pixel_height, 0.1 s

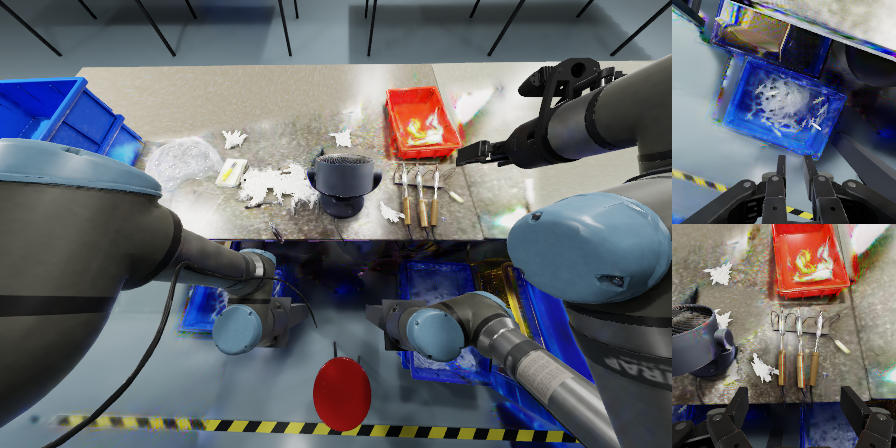R 315 343 286, 2 89 46, 100 -1 -2, 87. L -689 652 65, 1 100 0, 95 -1 32, 20. Camera 758, -1 93 37, 100 1 0

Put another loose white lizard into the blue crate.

L152259096506532495501
